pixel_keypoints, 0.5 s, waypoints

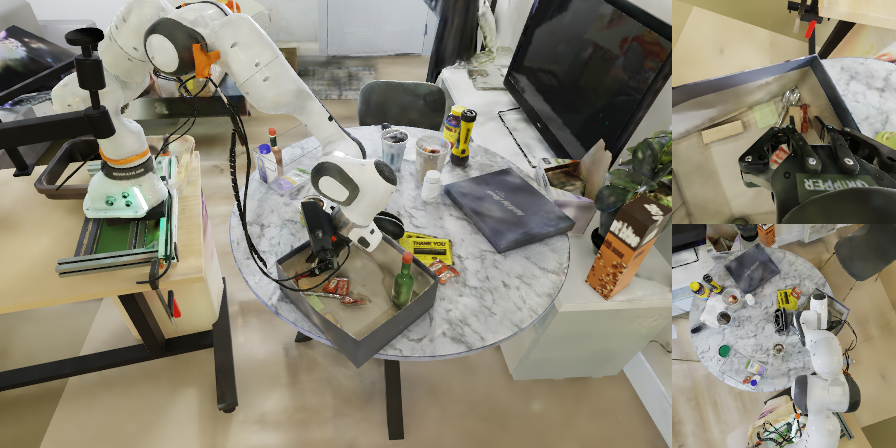R -60 110 1102, -49 64 59, -26 -75 61, 38. Camera 907, -1 -73 -68

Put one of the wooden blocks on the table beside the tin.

R502529514483584515478560511
